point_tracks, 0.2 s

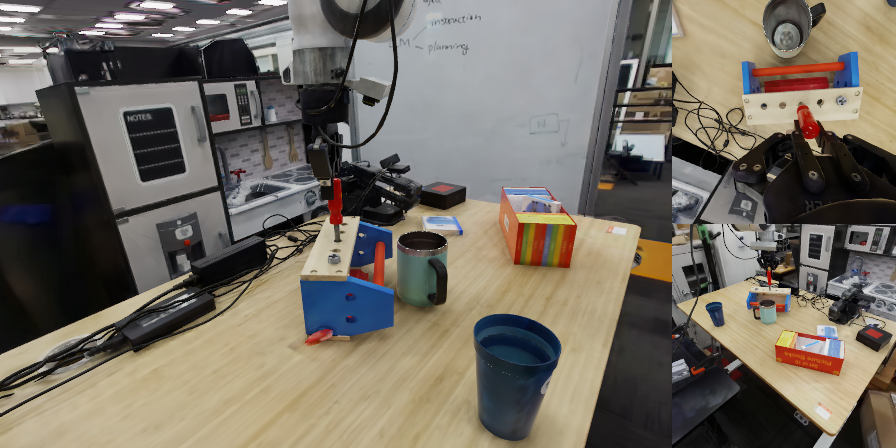R -10 -57 622, 6 93 36, -23 36 -90, 24. Camera 386, -6 -93 -36
0: (325.5, 117.4, 0.579)
1: (333.2, 186.9, 0.642)
2: (326.8, 194.2, 0.602)

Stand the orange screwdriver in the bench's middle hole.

0: (325.8, 128.3, 0.585)
1: (331.6, 198.2, 0.637)
2: (328.7, 201.8, 0.619)
